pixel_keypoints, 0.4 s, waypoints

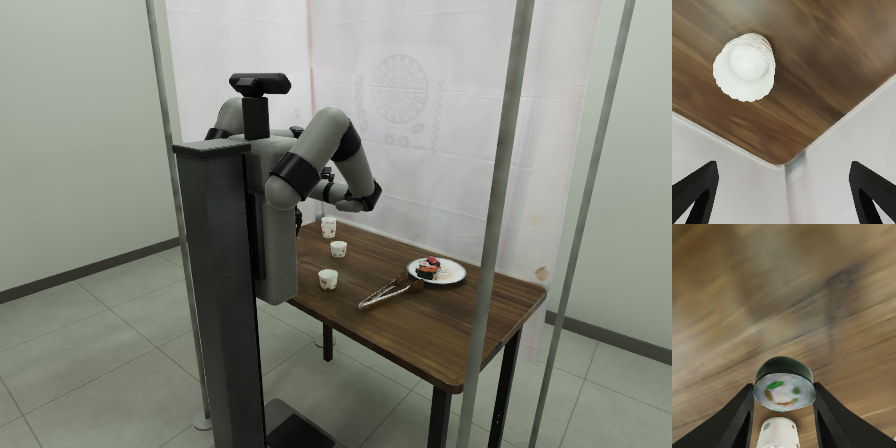R -153 38 1430, 8 93 35, -31 -31 90, 35. L -69 -134 1631, 2 89 46, -100 -3 8, 78. Camera 625, 0 -94 -34

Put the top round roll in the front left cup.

R416465519423515524420509516 L482408500470450500496451500
